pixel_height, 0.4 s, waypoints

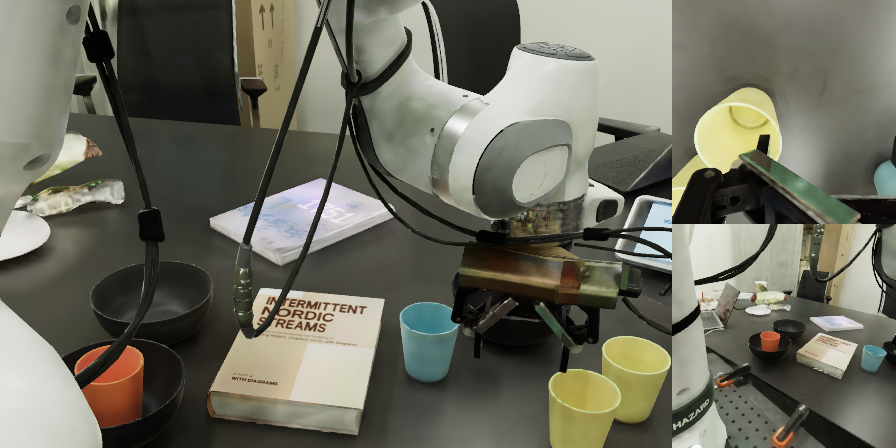R 200 498 690, 3 100 6, -96 1 29, 87. Camera 621, 0 43 90, 100 0 0

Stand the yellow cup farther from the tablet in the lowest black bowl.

R592372110501500501501
